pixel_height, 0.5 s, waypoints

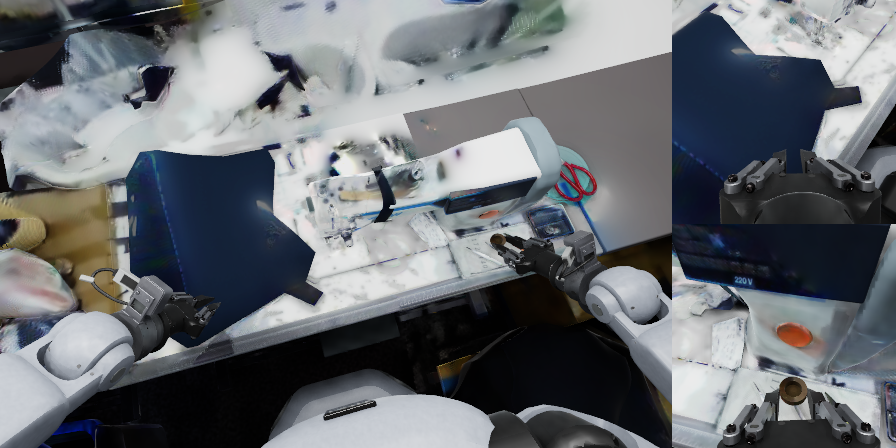R 365 906 315, -32 74 59, 88 0 48, 31. L -234 828 164, 27 88 38, 82 0 -58, 17. Camera 966, 0 93 37, 100 0 0

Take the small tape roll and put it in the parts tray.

R555219045497528498469
